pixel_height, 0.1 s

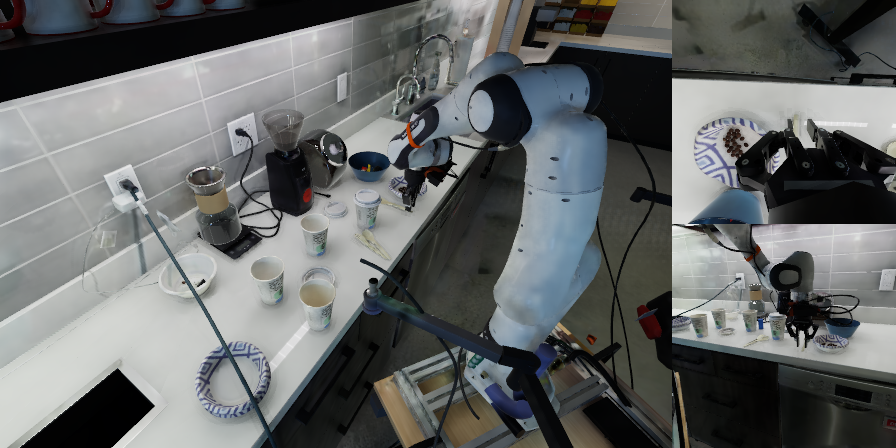R 269 714 973, 2 100 1, -54 2 -84, 27. Camera 743, 0 64 77, 100 0 0

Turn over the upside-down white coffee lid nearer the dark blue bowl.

R409208015499499502501
